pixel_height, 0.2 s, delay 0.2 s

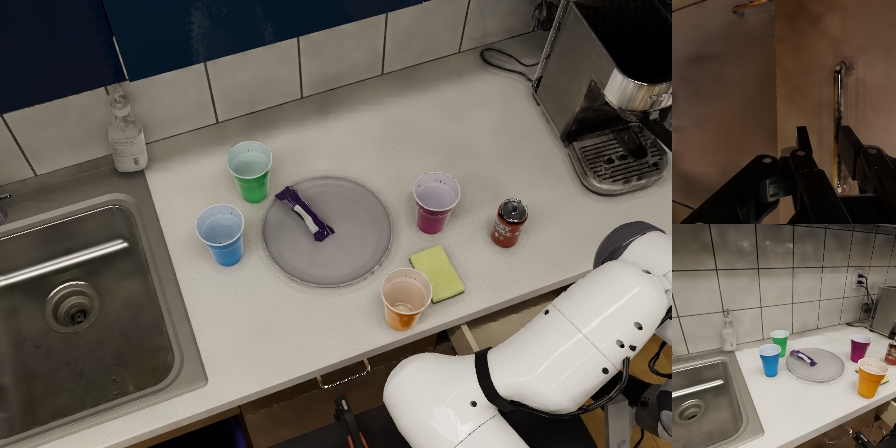R 485 1421 558, -54 54 65, -21 -83 52, 26. Camera 1427, 0 85 53, 100 0 0

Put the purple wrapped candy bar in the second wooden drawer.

R573348086499474481536
